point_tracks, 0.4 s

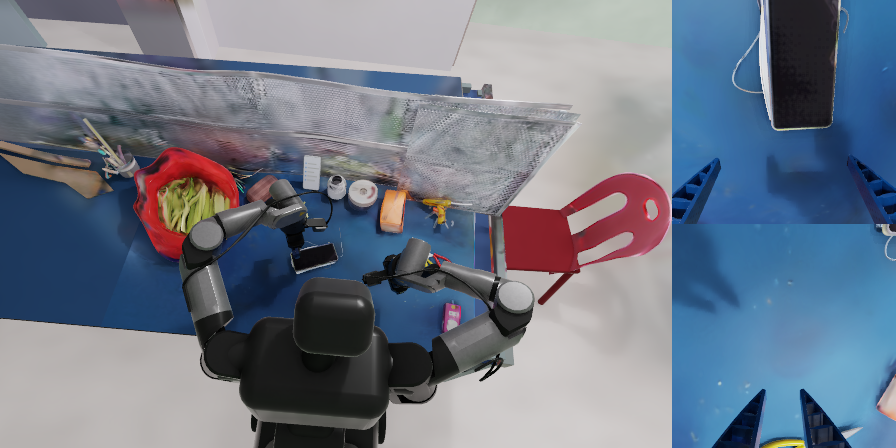R 188 180 1261, -8 28 96, -28 -93 25, 26. L -150 72 1309, -2 48 88, 28 85 -45, 97. Camera 1319, 2 -47 -88
0: (399.8, 271.3, 1.146)
1: (393.3, 283.3, 1.255)
2: (389.1, 270.2, 1.267)
10: (290.7, 228.5, 1.203)
11: (297.6, 259.0, 1.283)
12: (289.9, 230.1, 1.335)

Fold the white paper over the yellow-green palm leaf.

0: (399.7, 271.3, 1.146)
1: (393.3, 283.3, 1.255)
2: (389.1, 270.3, 1.266)
10: (289.5, 227.5, 1.200)
11: (296.5, 258.0, 1.280)
12: (288.9, 229.1, 1.332)
